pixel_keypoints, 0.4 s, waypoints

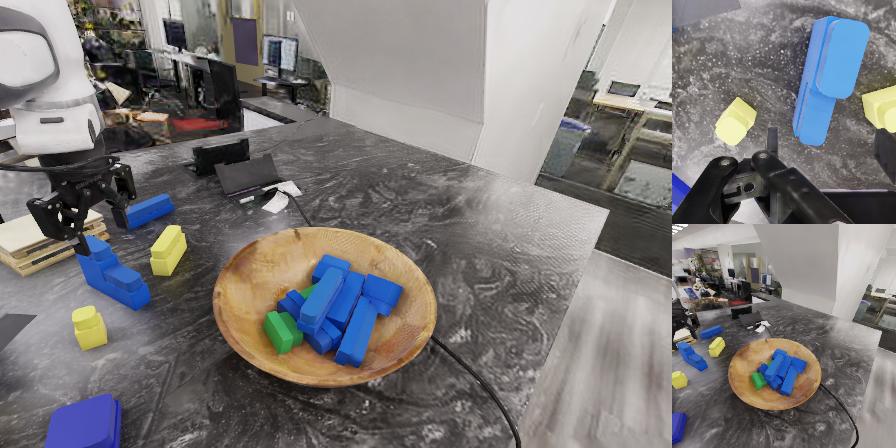R -365 21 522, -10 83 55, 27 -51 82, 71. Camera 460, 10 -85 -52

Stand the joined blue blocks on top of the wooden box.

R253413540245538529301497529
